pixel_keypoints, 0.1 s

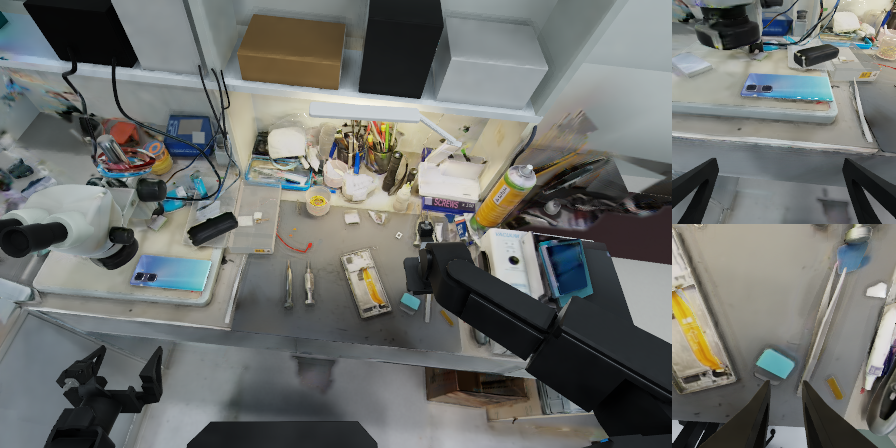R 183 130 731, -1 42 91, 100 -3 3, 24. L -374 234 618, -1 -60 80, 100 2 3, 99. Base. Camera 754, 6 -52 -85

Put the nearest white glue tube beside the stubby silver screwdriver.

R618566499587594497610593499 L258798500 B500500501
